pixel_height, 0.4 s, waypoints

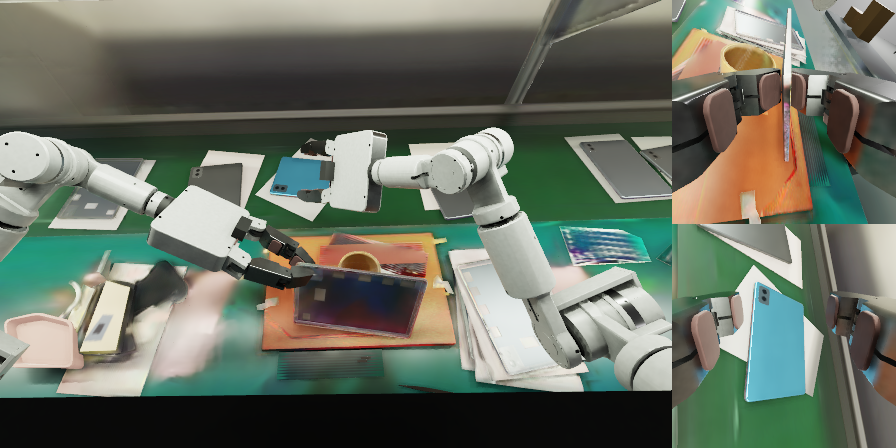R -84 596 601, -56 58 59, 12 -65 75, 101. L -56 566 292, 87 44 -21, -6 -34 -94, 15. Base. Head 0 54. Camera 748, -1 81 59, 100 1 0

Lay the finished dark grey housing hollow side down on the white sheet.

R306173151500500500499 L309275177500500501501 B500500500 E500499
